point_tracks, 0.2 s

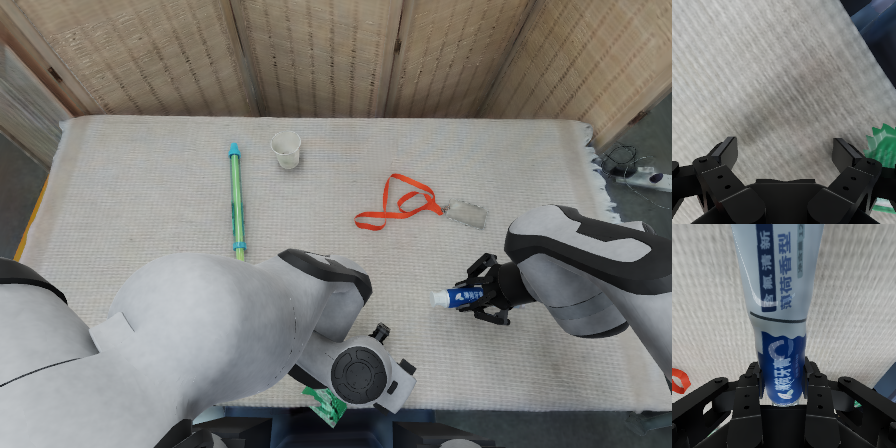R 254 144 755, -51 36 78, 3 92 -40, 30. L 60 272 789, 10 26 96, -59 80 -15, 85. Camera 846, 0 -40 -92
0: (517.6, 282.5, 0.660)
1: (462.1, 284.4, 0.764)
2: (466.2, 309.5, 0.745)
10: (363.3, 360.5, 0.674)
11: (350.1, 377.1, 0.781)
12: (379.2, 334.1, 0.797)

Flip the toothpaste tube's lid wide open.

0: (516.3, 278.2, 0.661)
1: (459.6, 287.6, 0.755)
2: (461.2, 297.6, 0.747)
10: (367.3, 352.7, 0.650)
11: (353.7, 371.5, 0.757)
12: (383.5, 327.2, 0.774)
